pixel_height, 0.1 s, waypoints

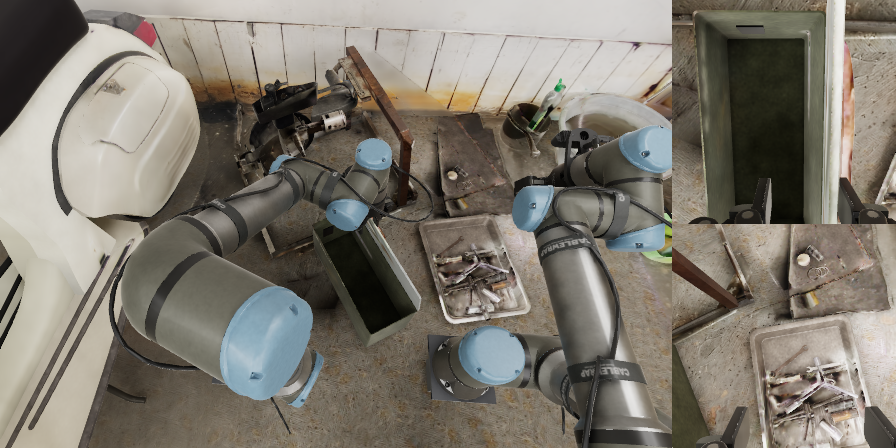R 479 706 490, -5 92 38, 100 6 -2, 77. L 99 880 495, 5 100 2, 89 -5 45, 45. Camera 1202, 1 87 50, 100 -1 0

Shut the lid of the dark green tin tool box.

R532199476502501499499 L361230316503500495499
